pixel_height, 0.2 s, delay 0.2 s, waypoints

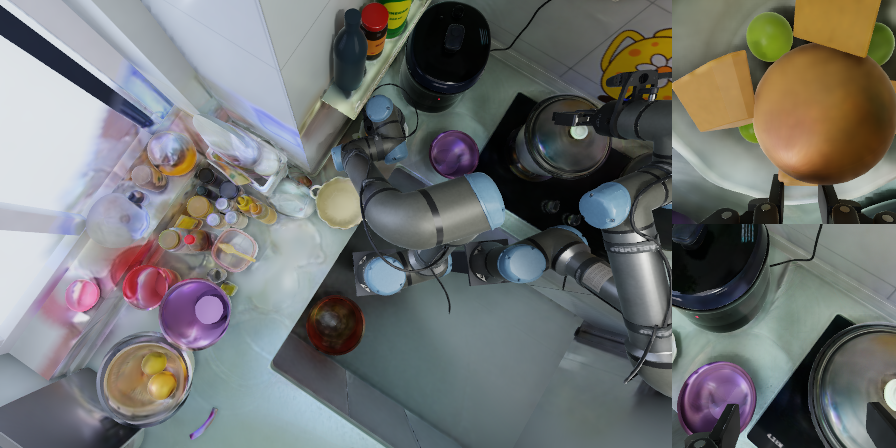R 597 774 353, -4 88 47, 100 0 9, 88. L 242 1150 474, 37 91 19, -33 -6 94, 27. Camera 1202, 0 100 10, 100 0 0

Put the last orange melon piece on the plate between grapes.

L400128051500500500507
